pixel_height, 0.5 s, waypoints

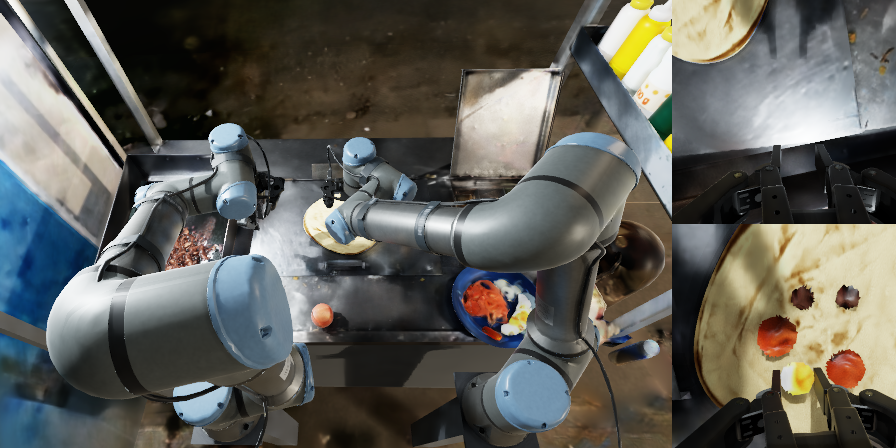R 42 917 607, 0 100 0, 5 0 100, 30. L -234 825 558, 0 100 0, -22 0 -98, 31. Camera 1181, -2 83 55, 100 2 0

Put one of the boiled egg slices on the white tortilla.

R357227248500500500499 L258222356500500500499
